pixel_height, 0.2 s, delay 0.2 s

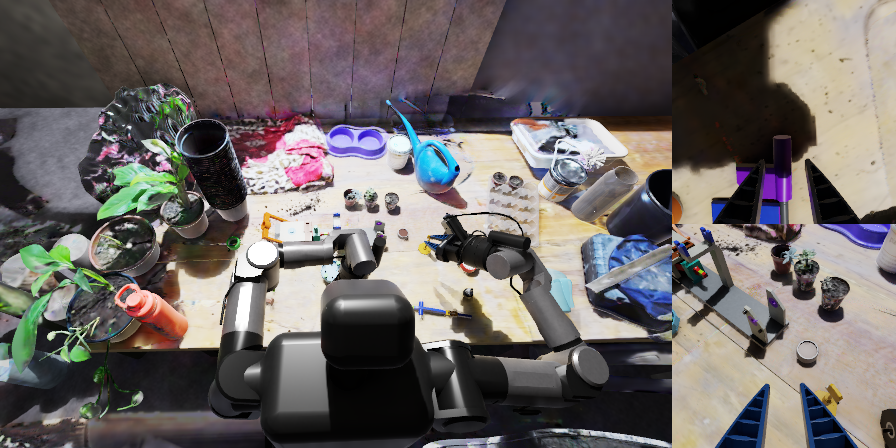R 305 982 520, -52 64 56, 73 0 68, 23. L 40 1125 354, -11 95 -28, -90 3 44, 30. Camera 1154, 1 86 51, 100 -1 0

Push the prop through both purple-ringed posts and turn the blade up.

R430241172500500500501 L345309016499500501470
